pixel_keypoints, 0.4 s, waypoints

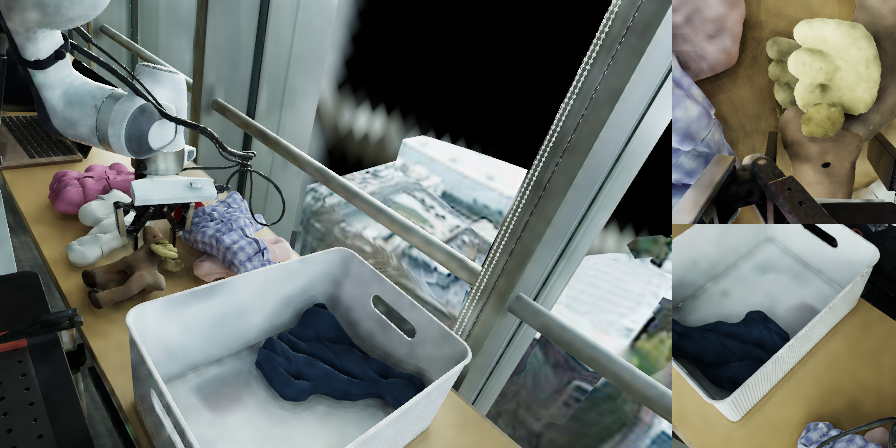R -363 42 844, -23 86 45, -80 9 -59, 66. Camera 554, 22 -85 -48

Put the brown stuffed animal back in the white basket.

R322453504328529488312533527
